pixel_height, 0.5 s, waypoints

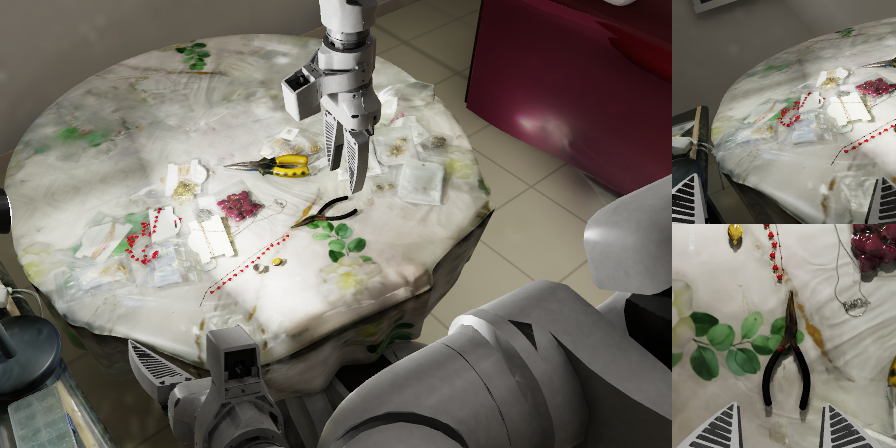R 14 688 794, 0 100 0, -52 0 86, 56. L -183 670 459, -44 39 81, 89 26 36, 119. Camera 772, 0 71 70, 100 0 0

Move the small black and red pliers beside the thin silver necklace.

done
